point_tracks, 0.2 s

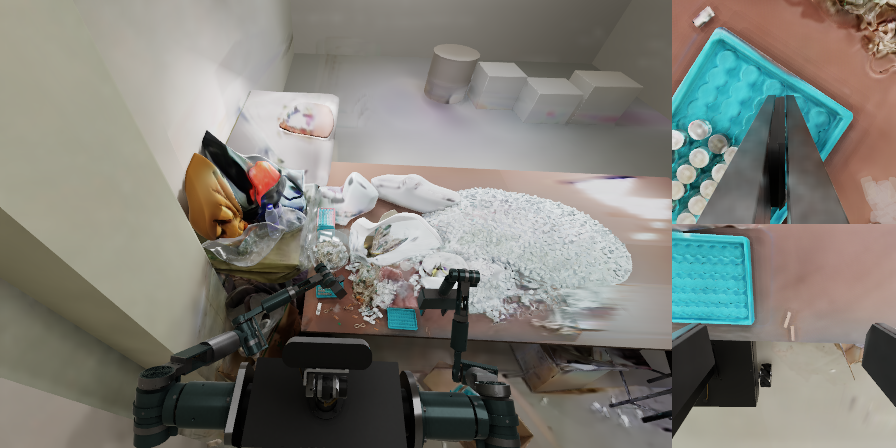R 400 366 1227, -1 67 74, 100 1 1, 80. L 10 306 1395, 25 47 84, 57 63 -52, 0. Camera 1278, 3 -66 -75
0: (440.2, 298.1, 1.138)
1: (420.3, 312.1, 1.226)
2: (444.4, 312.3, 1.227)
10: (331.3, 281.0, 1.294)
11: (339.3, 290.4, 1.390)
12: (336.9, 287.3, 1.400)

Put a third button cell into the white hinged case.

10: (332.8, 280.5, 1.290)
11: (340.6, 290.2, 1.386)
12: (338.1, 287.0, 1.396)
